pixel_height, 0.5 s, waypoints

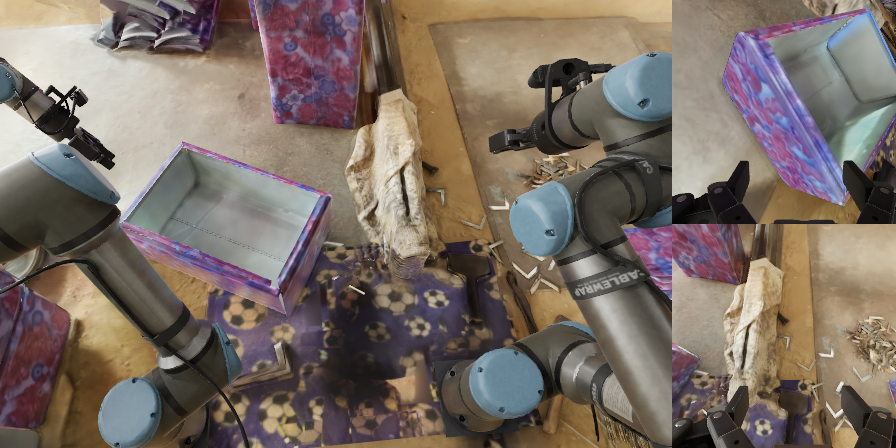R 333 588 492, -3 88 48, 100 -2 9, 87. L -580 812 637, 58 79 -22, 46 -53 -71, 88. Camera 1069, -1 87 49, 100 1 0

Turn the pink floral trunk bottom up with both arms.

L139188129497517485500
